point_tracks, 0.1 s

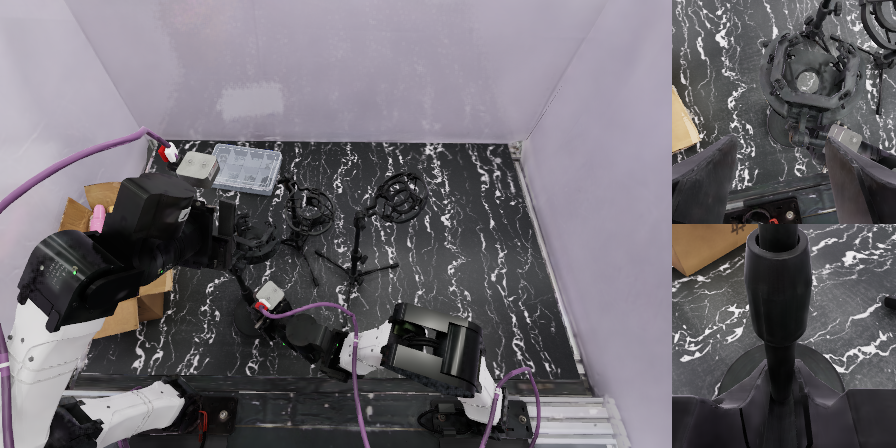R -181 179 847, -79 -45 41, 60 -68 42, 17. L -199 23 615, 15 -28 95, 98 19 -10, 65. Camera 899, 1 -53 -85
0: (294.5, 336.8, 0.797)
1: (247.7, 312.3, 0.839)
2: (259.2, 299.5, 0.854)
10: (169.4, 267.3, 0.501)
11: (236.7, 243.5, 0.611)
12: (186.1, 233.3, 0.620)

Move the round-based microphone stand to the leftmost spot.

0: (281.7, 315.4, 0.795)
1: (231.1, 292.4, 0.817)
2: (236.8, 284.6, 0.827)
10: (169.4, 267.3, 0.502)
11: (236.4, 243.5, 0.611)
12: (186.4, 233.4, 0.619)
